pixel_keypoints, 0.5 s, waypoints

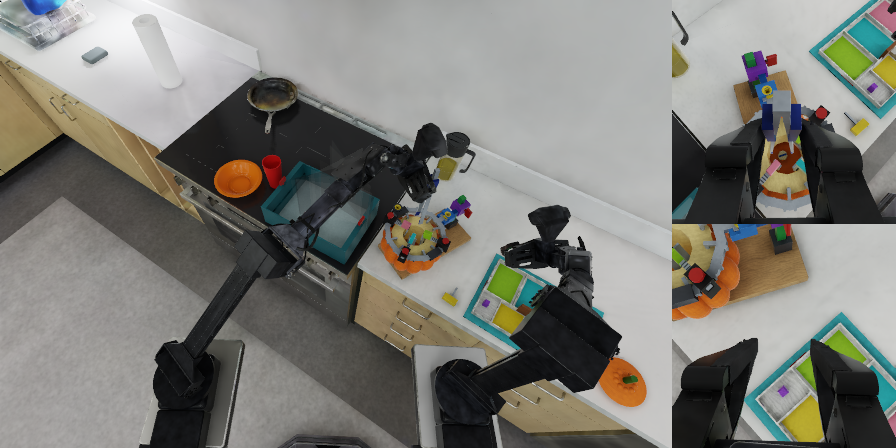R 450 62 922, -13 -12 98, 98 -17 11, 41. L 237 -95 902, 72 23 66, 21 83 -52, 24. Camera 1082, 1 -51 -86

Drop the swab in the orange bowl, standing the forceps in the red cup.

R707551500665540501685533500 L568425514597458516593442511
